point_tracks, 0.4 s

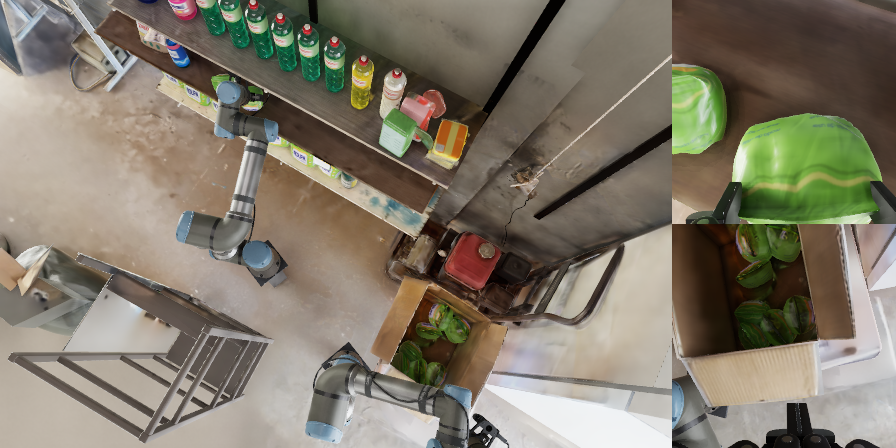R 386 651 1458, -2 2 100, 76 65 0, 1. L -353 -514 1820, 6 -23 97, 99 10 -3, 81. Camera 2099, 0 -26 -96
0: (466.2, 441.3, 1.338)
1: (452.5, 422.2, 1.458)
2: (457.3, 426.3, 1.458)
10: (241.2, 95.9, 1.703)
11: (261.2, 98.4, 1.818)
12: (236.6, 96.1, 1.822)

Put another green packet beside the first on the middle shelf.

0: (466.1, 441.3, 1.338)
1: (452.5, 422.2, 1.458)
2: (457.2, 426.3, 1.458)
10: (241.1, 95.8, 1.702)
11: (261.9, 98.3, 1.817)
12: (235.7, 95.8, 1.820)
